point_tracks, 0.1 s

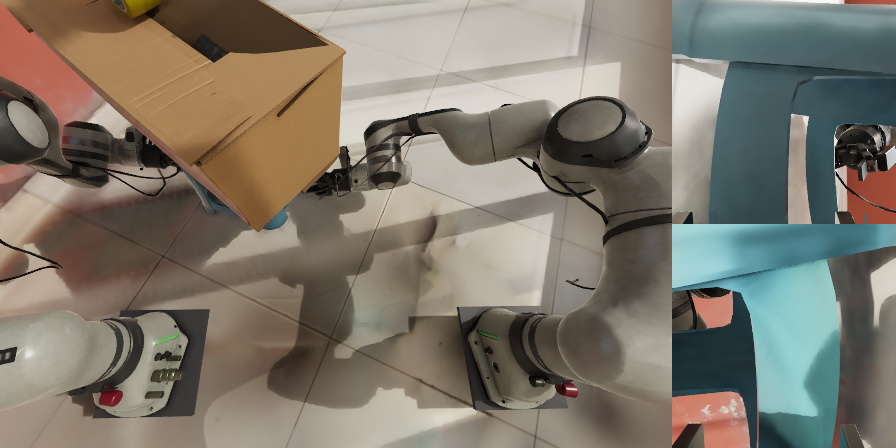R -119 -131 829, -98 8 18, 19 39 90, 67. L -456 -212 851, 97 6 23, 24 -27 -93, 68. Camera 812, 2 -34 -94
0: (335.7, 180.8, 0.807)
1: (296.0, 177.4, 0.790)
2: (304.4, 191.3, 0.868)
10: (163.0, 157.7, 0.823)
11: (199.2, 155.4, 0.810)
12: (205.9, 168.2, 0.892)

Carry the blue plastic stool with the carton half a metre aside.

0: (329.9, 182.4, 0.814)
1: (290.3, 179.0, 0.797)
2: (299.3, 192.7, 0.875)
10: (169.7, 159.1, 0.829)
11: (205.9, 157.0, 0.817)
12: (211.7, 169.4, 0.898)
